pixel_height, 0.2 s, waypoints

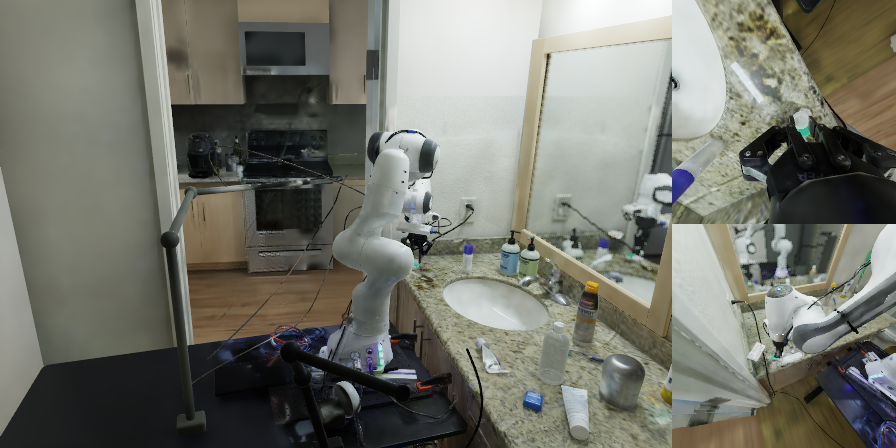R 334 695 1723, 0 100 -1, -88 1 47, 29. Camera 744, 0 30 95, 100 0 0

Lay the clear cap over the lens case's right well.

R416260048500500500472
